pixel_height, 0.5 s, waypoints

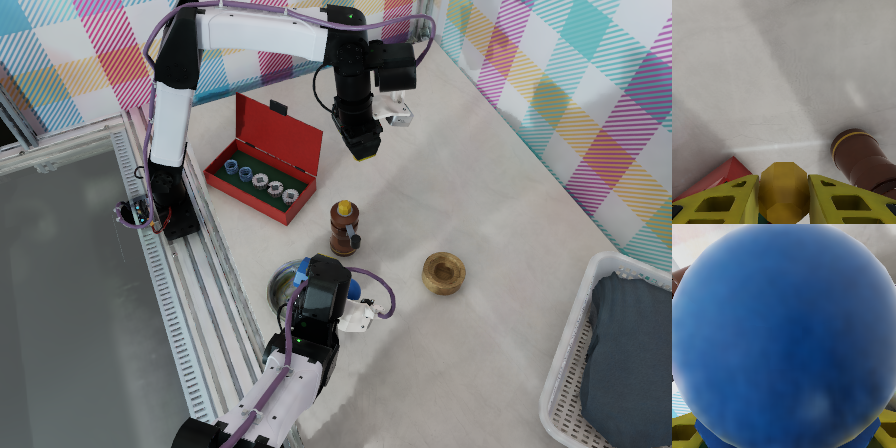R -31 770 403, -3 58 82, -33 76 -56, 50. L 44 712 640, 11 99 -3, 36 -7 -93, 22. Camera 865, 0 83 56, 100 0 0

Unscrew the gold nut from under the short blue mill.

R328271101511506486488 L356171068504518510494
